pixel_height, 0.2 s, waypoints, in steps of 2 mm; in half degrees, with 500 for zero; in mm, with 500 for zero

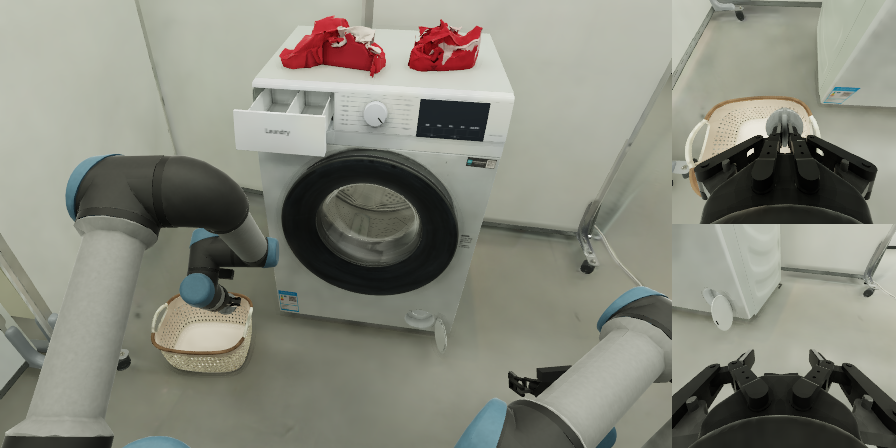R 537 1070 630, -7 57 82, 100 0 9, 85. L -337 979 812, -3 83 56, 99 8 -7, 8. Camera 1218, 0 64 77, 100 0 0

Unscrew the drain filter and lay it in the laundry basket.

R527374074500500500501 L206322072501500492492
